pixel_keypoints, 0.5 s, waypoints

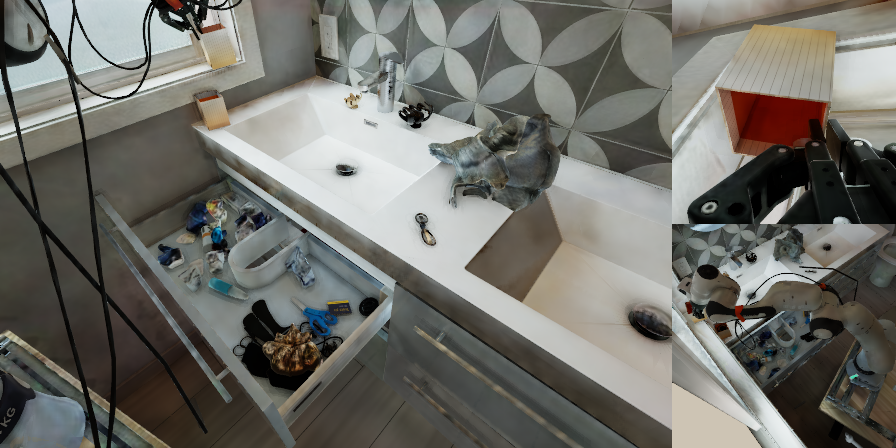R -372 -514 884, 7 31 95, -83 54 -11, 6. Camera 434, -5 -73 -69

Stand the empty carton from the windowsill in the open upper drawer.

R339133461366194467355202463
